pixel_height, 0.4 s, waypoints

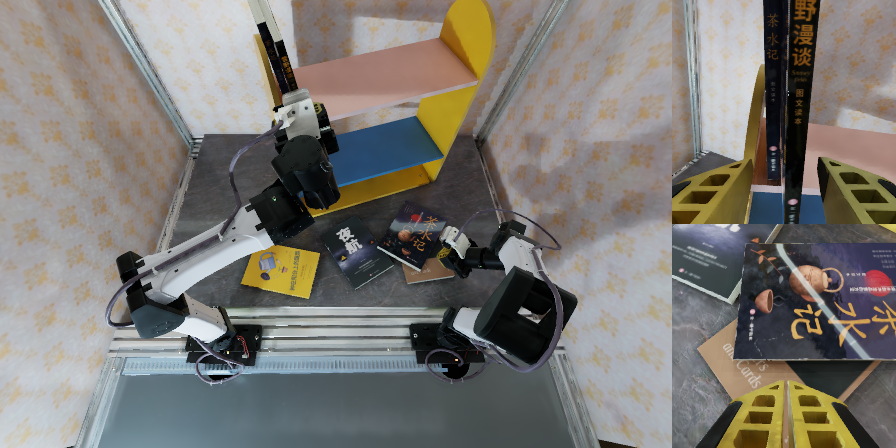R 308 784 326, -56 75 35, 55 1 84, 0. L -70 369 439, -26 -7 96, 95 -20 24, 43. Camera 854, 0 87 48, 100 0 0

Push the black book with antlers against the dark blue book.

R441256069500500500500 L308132451491506504501
